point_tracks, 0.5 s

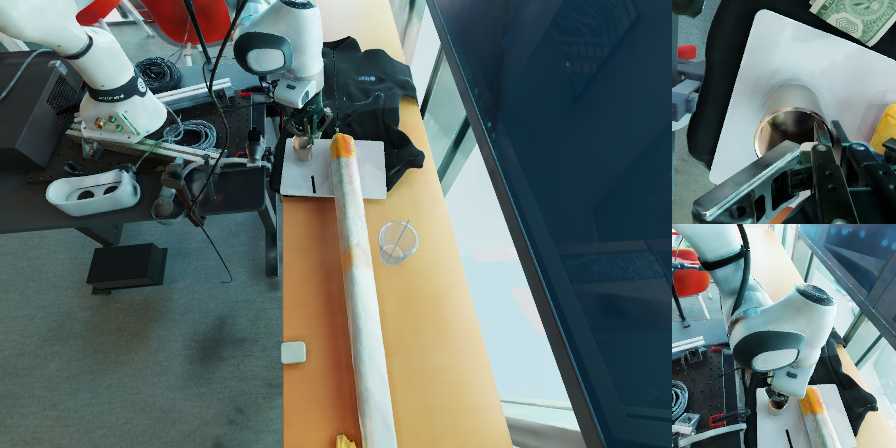R -72 -234 867, 0 51 86, 94 -29 17, 8. Camera 763, 0 -45 -89
0: (307.0, 103.8, 0.764)
1: (305.4, 141.3, 0.865)
2: (314.9, 138.9, 0.870)

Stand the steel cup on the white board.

0: (308.6, 105.9, 0.770)
1: (309.2, 142.7, 0.871)
2: (316.1, 140.9, 0.874)
